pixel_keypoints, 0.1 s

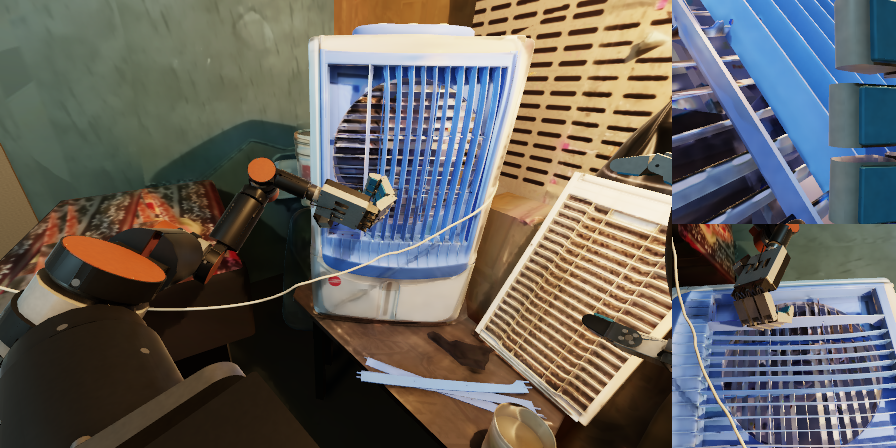R 319 61 333, -49 0 87, -39 90 -22, 142, tips -101 -34 149, -164 -201 127, -134 -218 125, -106 -238 122. L 87 -91 802, 41 -71 57, 88 13 -46, 6, tips -100 75 129, -82 87 113, -56 101 111, -29 114 101. Base. Head 45 26. Camera 780, 1 -90 -44

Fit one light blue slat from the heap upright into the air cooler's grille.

R911617500789488498763681502t499500500i500500500m499499499r501501501 L513502472536455472524453478t500499501i496506506m497506507r497506507 B500500500 E499500
